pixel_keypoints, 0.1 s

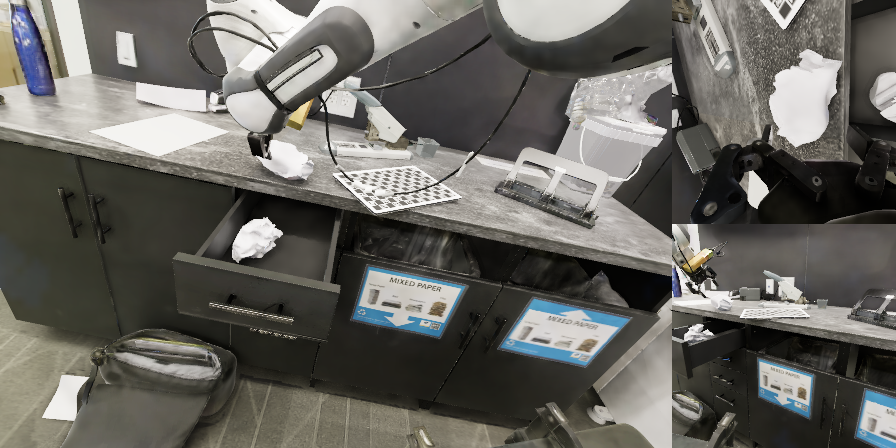R -141 -189 754, 0 37 93, -28 89 -35, 88. Camera 358, 18 -83 -52

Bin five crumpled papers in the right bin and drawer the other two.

R431343563447367551433417558
